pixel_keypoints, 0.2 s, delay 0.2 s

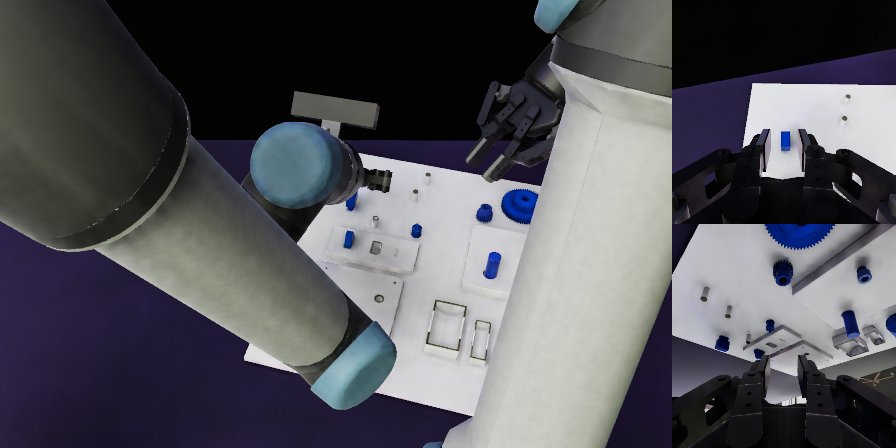R 192 -80 871, -61 74 29, 50 64 -59, 26. L 13 -63 888, 17 -3 98, 97 18 -16, 25. Camera 713, 0 -67 -74

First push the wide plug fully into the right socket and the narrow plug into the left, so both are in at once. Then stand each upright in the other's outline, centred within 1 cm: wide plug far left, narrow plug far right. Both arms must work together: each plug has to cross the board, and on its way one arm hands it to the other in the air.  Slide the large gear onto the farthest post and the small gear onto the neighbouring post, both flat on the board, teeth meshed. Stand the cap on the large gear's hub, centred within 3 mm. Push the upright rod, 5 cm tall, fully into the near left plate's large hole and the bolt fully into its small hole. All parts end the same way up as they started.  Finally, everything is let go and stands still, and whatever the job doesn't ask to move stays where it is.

R717293500 L499420507529439507499430506
